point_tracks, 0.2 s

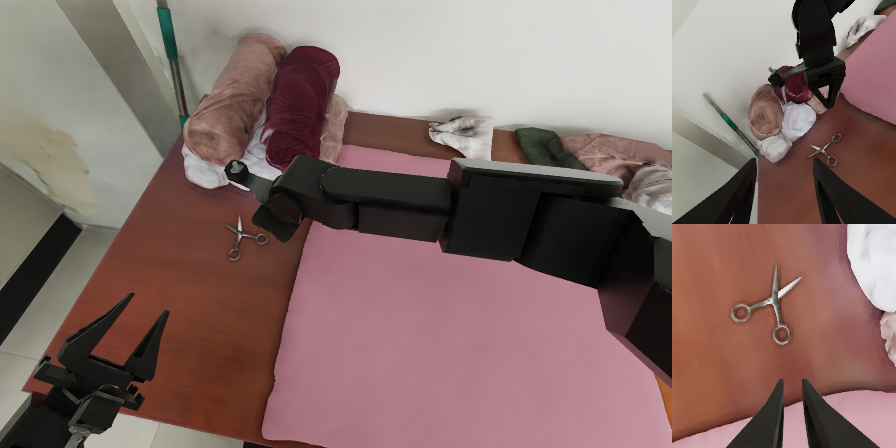R -113 -4 549, -39 28 88, 44 -78 45, 14. L -235 107 367, 35 -78 51, 64 60 48, 43. Base. Camera 567, 1 -51 -86
0: (291.8, 198.7, 0.444)
1: (269.8, 229.1, 0.542)
2: (279.7, 214.7, 0.557)
10: (64.2, 420.5, 0.305)
11: (167.7, 322.5, 0.382)
12: (118.8, 298.7, 0.351)
base: (0.000, 0.000, 0.000)

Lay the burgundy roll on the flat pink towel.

0: (298.1, 192.8, 0.427)
1: (272.4, 222.5, 0.525)
2: (283.0, 207.9, 0.540)
10: (64.0, 419.7, 0.302)
11: (169.9, 321.7, 0.380)
12: (115.5, 295.6, 0.350)
